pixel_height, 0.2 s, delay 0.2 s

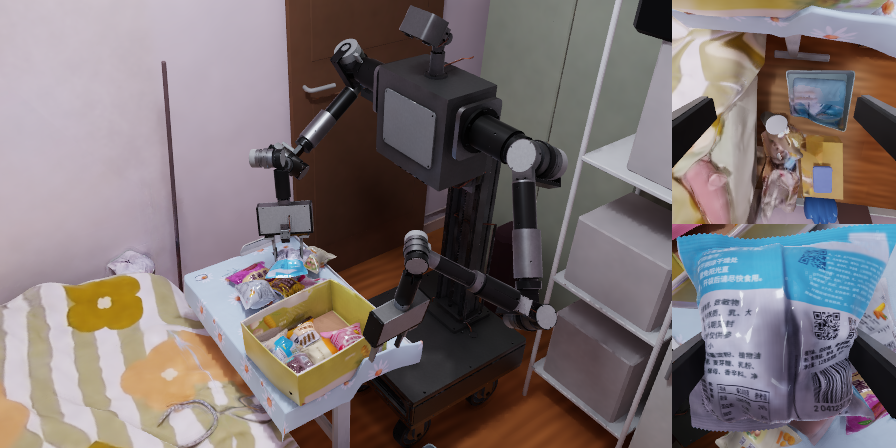R -134 1133 1484, 6 96 -27, -100 6 -1, 66. L 117 1128 1115, -18 98 11, 77 7 63, 76. Camera 1316, 0 56 83, 100 0 0

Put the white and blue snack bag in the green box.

R318274193499442496498 L384349188500500500499
